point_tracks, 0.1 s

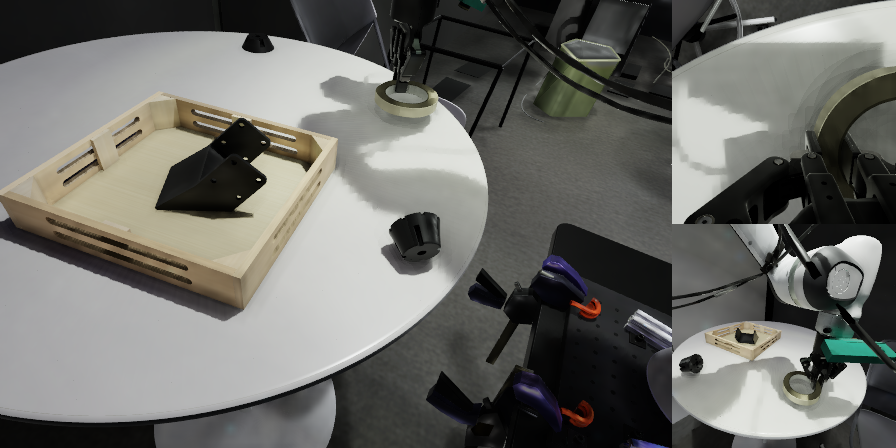R 121 -267 779, -6 73 68, 16 68 -71, 20. Camera 366, 9 -73 -68
0: (411.8, 15.7, 0.697)
1: (397.1, 79.0, 0.793)
2: (402.9, 88.2, 0.765)

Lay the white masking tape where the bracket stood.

0: (405.7, 26.6, 0.716)
1: (391.8, 89.3, 0.805)
2: (394.8, 94.0, 0.791)
